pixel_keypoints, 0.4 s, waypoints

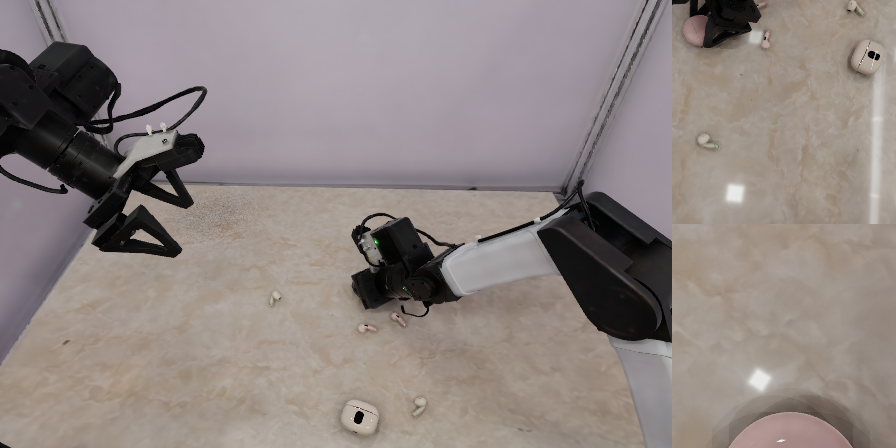R 63 115 846, -36 15 92, 86 -34 39, 49. L -201 -3 541, 64 54 55, 11 64 -76, 89. Camera 657, 0 -75 -66

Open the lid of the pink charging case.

R561570474515581477539563474 L291420509368532553375491473
